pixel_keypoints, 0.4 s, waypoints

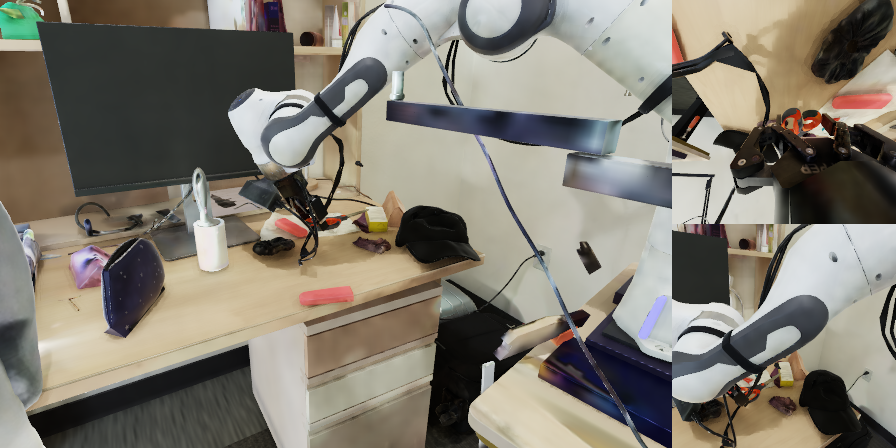R -52 -2 1010, 39 71 59, -62 -27 73, 72. Camera 446, 0 -93 -37

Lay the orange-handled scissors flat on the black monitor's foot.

R461441496485497531468491489
